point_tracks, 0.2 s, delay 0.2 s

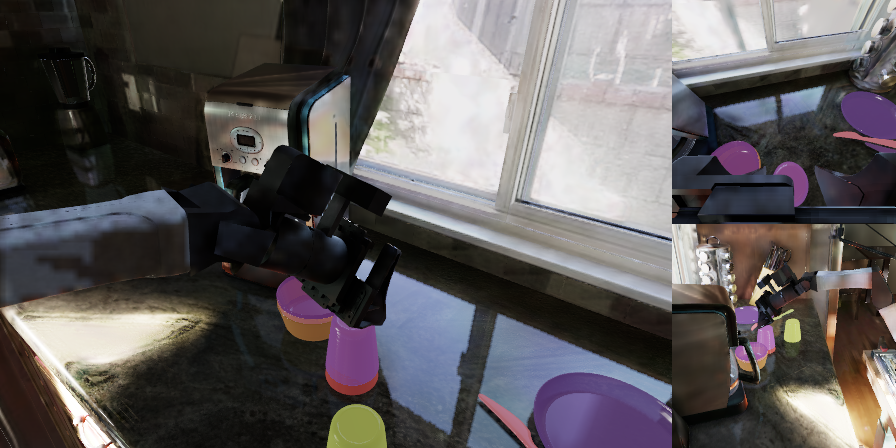R 30 106 555, 65 28 71, 60 37 -70, 74. Camera 480, 0 -88 -47
0: (292.6, 288.8, 0.471)
1: (336.8, 287.2, 0.588)
2: (382.8, 323.6, 0.522)

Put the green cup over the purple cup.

0: (261.7, 304.0, 0.391)
1: (329.4, 301.8, 0.503)
2: (375.0, 351.7, 0.431)
